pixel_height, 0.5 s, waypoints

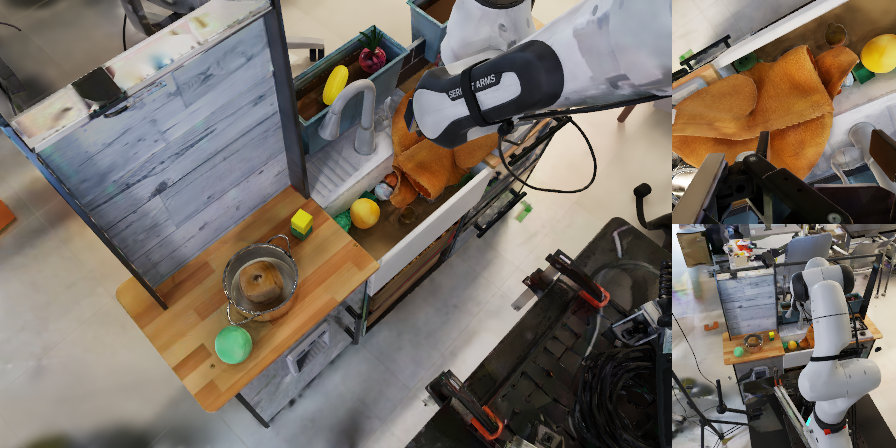R 183 783 586, -2 99 16, -96 3 -27, 82. Camera 944, 0 89 45, 100 0 0

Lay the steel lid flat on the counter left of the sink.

R492056158513503507499
